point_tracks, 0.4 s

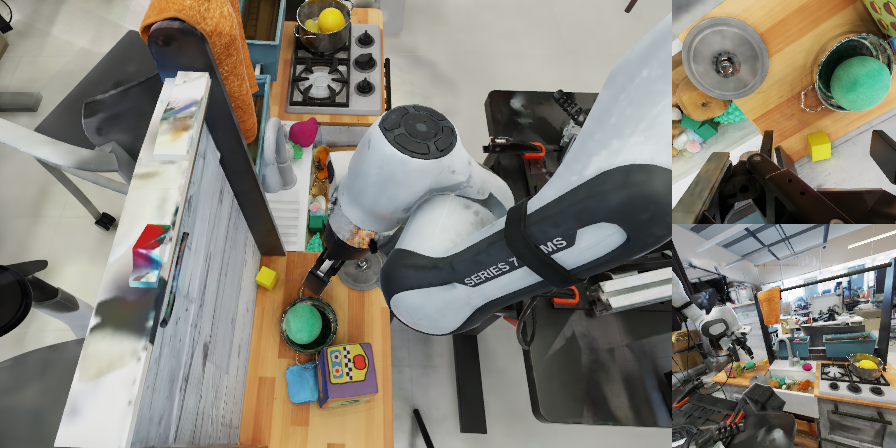R -11 68 684, -25 45 86, -53 68 -51, 77. Camera 775, 0 -45 -89
0: (350.1, 234.7, 0.581)
1: (344.7, 245.3, 0.708)
2: (311.8, 289.8, 0.659)

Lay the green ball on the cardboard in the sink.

0: (314.9, 274.4, 0.567)
1: (322.1, 282.8, 0.694)
2: (279.9, 325.9, 0.646)
